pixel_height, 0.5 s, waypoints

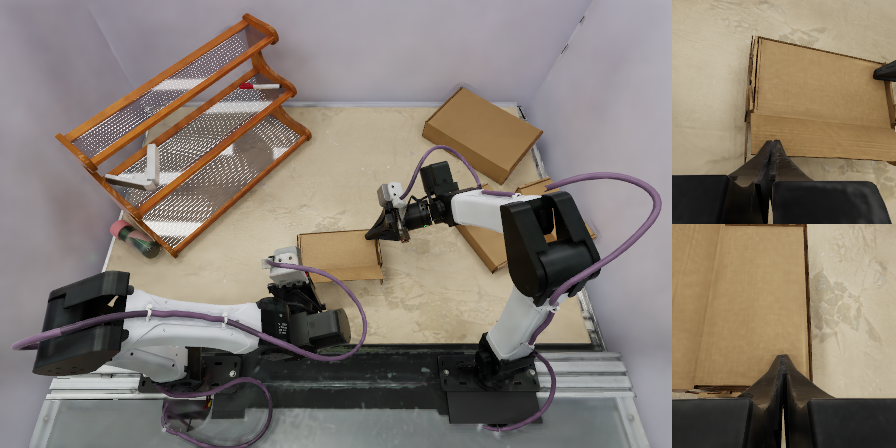R 82 791 408, -94 32 -11, -11 0 99, 0. L -57 766 288, 1 42 91, 96 -27 11, 0. Camera 861, 0 88 48, 100 -1 0

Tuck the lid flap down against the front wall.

R370235069500500501500 L310284074501502497500
